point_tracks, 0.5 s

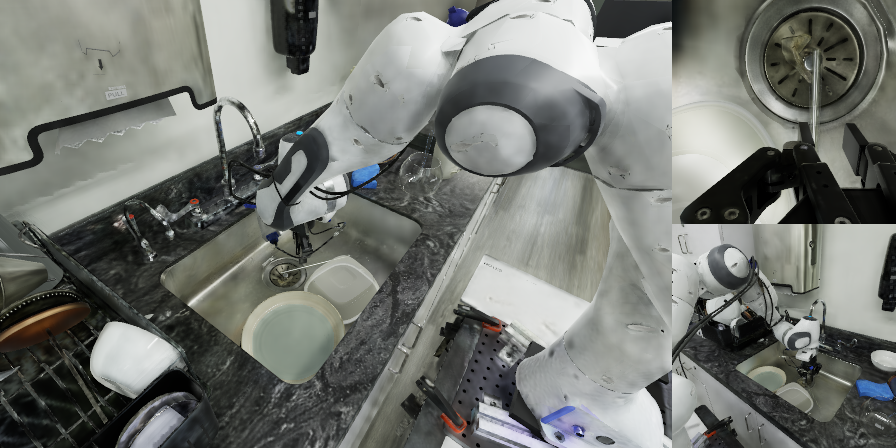R -94 83 868, -5 75 66, -32 -64 70, 29. Camera 542, 7 -75 -66
0: (300.3, 221.3, 0.788)
1: (303.4, 261.6, 0.851)
2: (299.0, 248.8, 0.885)

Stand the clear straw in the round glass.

0: (299.9, 230.4, 0.809)
1: (302.8, 269.1, 0.871)
2: (298.3, 256.4, 0.904)
